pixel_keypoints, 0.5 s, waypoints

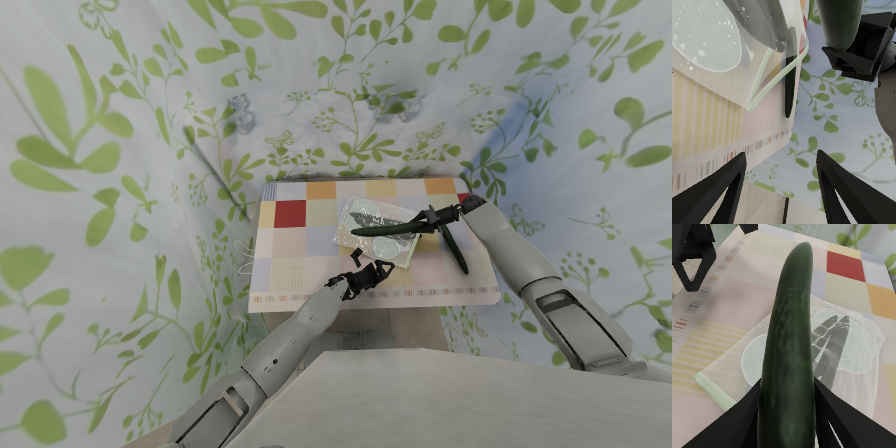R 290 12 887, -81 34 48, -23 -93 27, 37. L 182 161 835, 84 -20 51, 35 -52 -78, 59. Base. Camera 961, -1 -43 -90

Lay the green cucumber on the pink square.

R609488500577509506575501495 L523554488559542468542537491 B500500500
